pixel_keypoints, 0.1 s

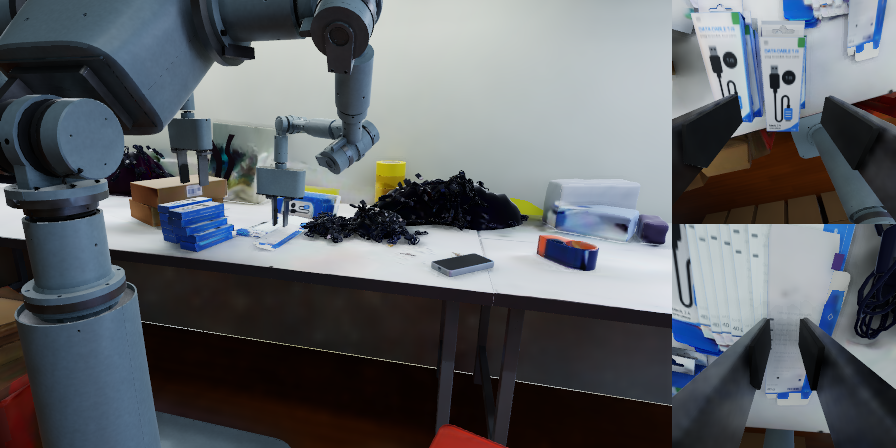R -181 -7 1301, -5 96 28, 97 12 -23, 27. L -413 -129 1171, 0 96 27, 82 15 -55, 80. Camera 382, 0 -96 -26

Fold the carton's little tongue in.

R442440507437493506447496508 L355372500371437498348432502
